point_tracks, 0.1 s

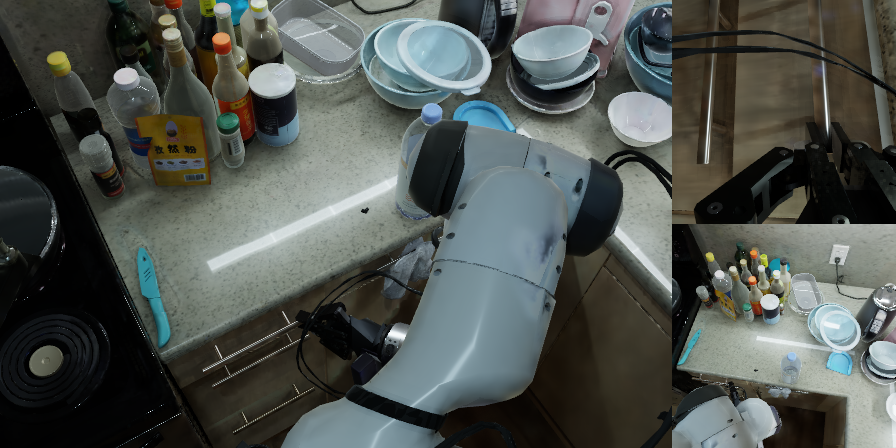R -56 172 1219, -88 -21 42, -14 -74 -66, 13. Camera 1030, 0 -55 -83
0: (365.1, 338.9, 1.168)
1: (306.3, 326.0, 1.230)
2: (303.1, 314.2, 1.208)

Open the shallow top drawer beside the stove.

0: (374.5, 350.4, 1.146)
1: (314.6, 339.3, 1.209)
2: (312.2, 331.4, 1.197)
